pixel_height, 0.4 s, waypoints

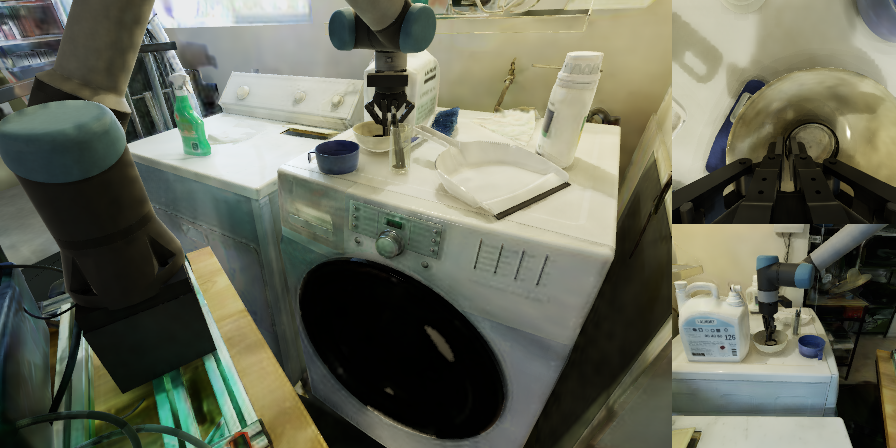R 123 296 885, 0 100 0, -97 0 22, 4. Camera 337, -3 54 84, 100 5 0

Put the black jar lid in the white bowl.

R388135035500500500496
